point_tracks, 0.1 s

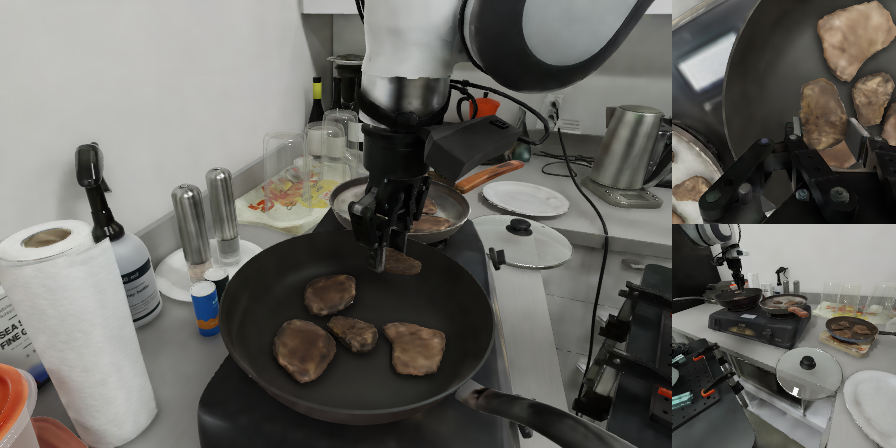R 63 39 481, -1 88 48, -67 35 -66, 42. Camera 481, 1 -88 -48
0: (395.0, 163.4, 0.423)
1: (400.9, 245.6, 0.501)
2: (371.7, 265.7, 0.460)

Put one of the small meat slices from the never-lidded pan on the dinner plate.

0: (394.4, 160.4, 0.424)
1: (391.6, 249.0, 0.488)
2: (381.0, 256.3, 0.473)
